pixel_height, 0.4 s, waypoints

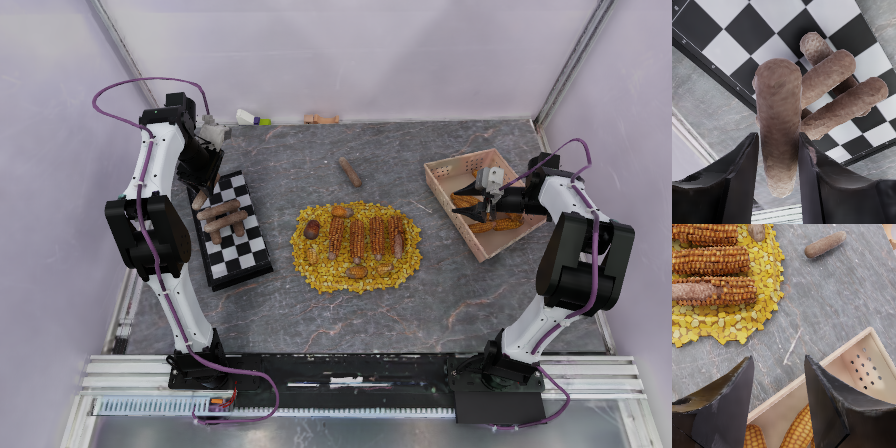R 250 810 513, -91 30 29, 20 -30 93, 37. L -348 813 560, 6 98 19, 94 1 -34, 25. Camera 959, -3 87 49, 100 4 0

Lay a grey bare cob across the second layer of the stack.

R457201149500500500501 L204197163509450499484
